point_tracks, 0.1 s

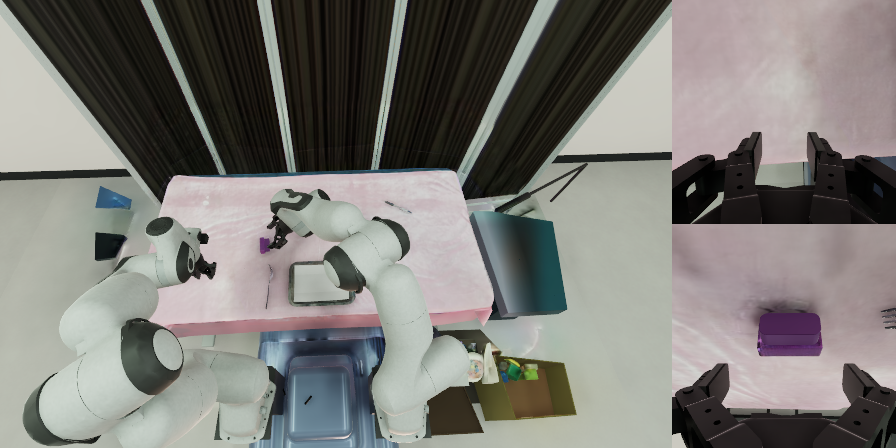R -269 53 1311, -70 45 55, 13 84 -52, 85. L -456 177 1117, 0 53 85, 100 1 -1, 36. Camera 1213, 0 -53 -85
0: (287.9, 223.7, 1.245)
1: (269.3, 226.2, 1.339)
2: (269.9, 248.5, 1.284)
10: (190.5, 260.2, 1.015)
11: (211.9, 275.3, 1.117)
12: (195.8, 275.0, 1.117)

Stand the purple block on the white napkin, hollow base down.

0: (288.2, 223.8, 1.244)
1: (269.5, 226.4, 1.337)
2: (270.3, 248.8, 1.282)
10: (190.5, 260.2, 1.015)
11: (211.9, 275.3, 1.117)
12: (195.9, 275.0, 1.117)
